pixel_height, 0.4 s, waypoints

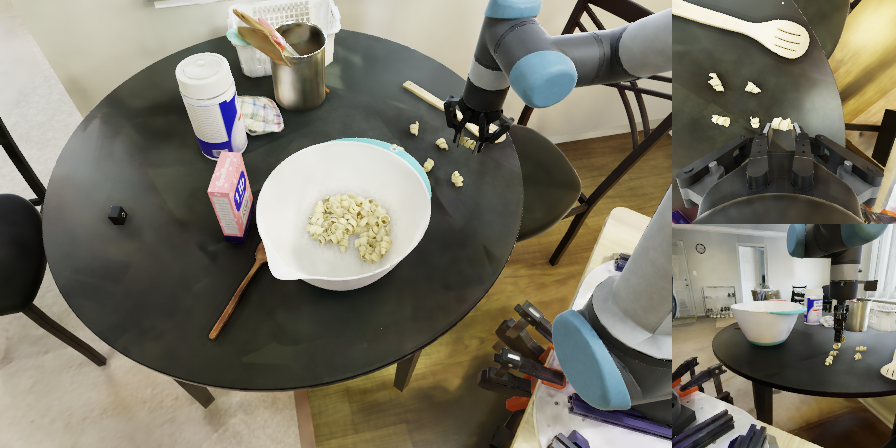R 267 631 653, 0 100 1, 85 0 -53, 31. Camera 732, 0 82 58, 100 0 0

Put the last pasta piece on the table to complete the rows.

R477155028499500500499
